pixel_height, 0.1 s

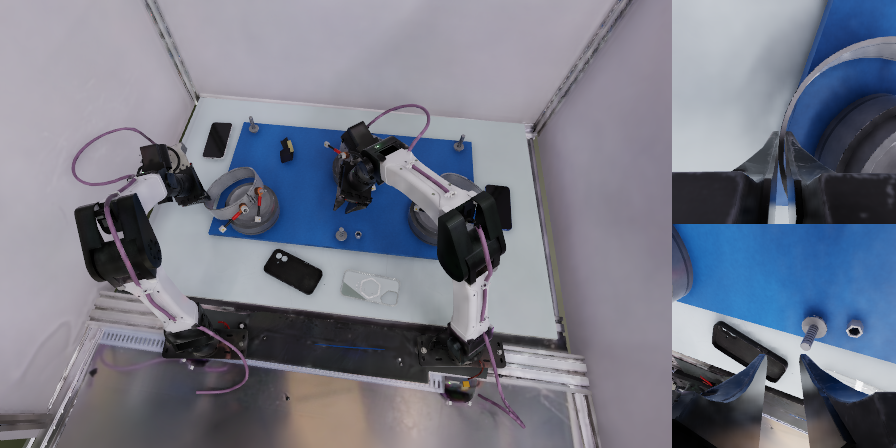R 8 811 483, -35 92 20, 93 37 -7, 28. L -382 881 557, 14 81 57, 93 -30 20, 5. Camera 937, -1 88 47, 100 1 0

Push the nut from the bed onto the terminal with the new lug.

R363216109486510474501 L205197055500500500495
